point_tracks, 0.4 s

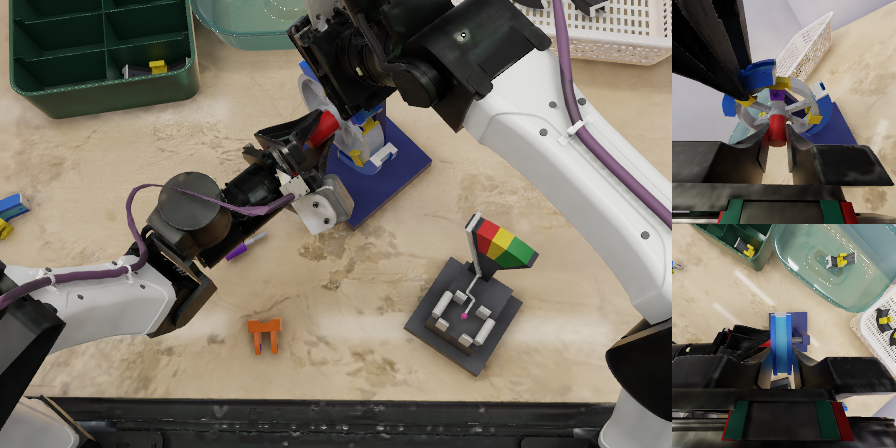R 6 -146 704, -41 -22 89, 75 -63 19, 30. L -16 -106 767, 74 -63 22, 51 75 43, 24. Camera 848, -1 -33 -94
0: (399.0, 86.0, 0.598)
1: (322.9, 95.0, 0.700)
2: (359.8, 66.2, 0.709)
10: (237.3, 196.1, 0.741)
11: (331.3, 144.4, 0.777)
12: (310.8, 112.5, 0.758)

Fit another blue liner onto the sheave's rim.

0: (399.2, 86.1, 0.598)
1: (328.2, 91.0, 0.701)
2: (354.9, 70.2, 0.708)
10: (237.6, 195.4, 0.736)
11: (323.8, 133.3, 0.772)
12: (318.1, 117.2, 0.747)
